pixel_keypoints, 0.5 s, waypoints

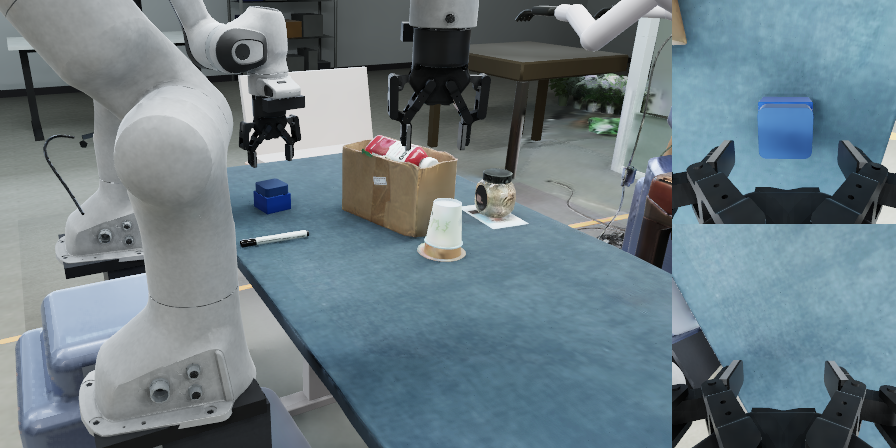R 140 -117 862, -1 92 38, 100 -1 3, 68. L -148 -144 1392, 0 92 39, -82 22 -53, 85. Camera 518, 1 -92 -38

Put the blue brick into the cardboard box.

R595250487556381487621382487 L434329500416412500456401500
